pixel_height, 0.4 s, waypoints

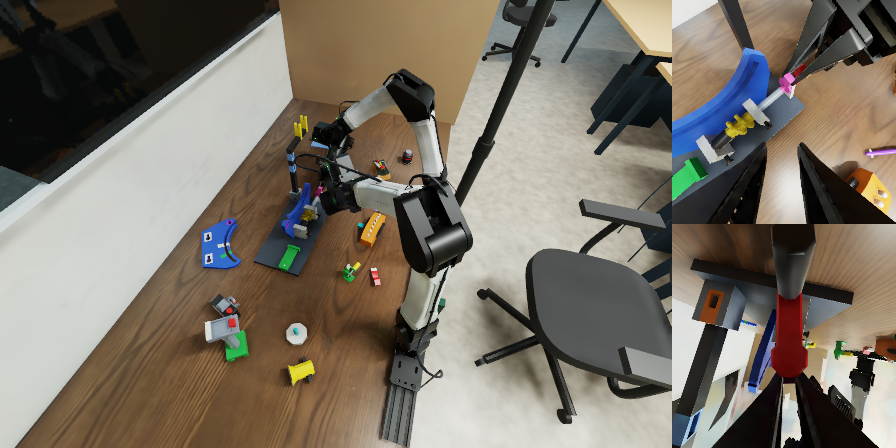R -48 692 704, -39 49 -78, 92 25 -31, 13. L -14 668 609, -29 78 55, 89 0 46, 32. Camera 782, 0 79 62, 100 0 0

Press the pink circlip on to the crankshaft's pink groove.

R321188083500500500487 L331203114500500500501
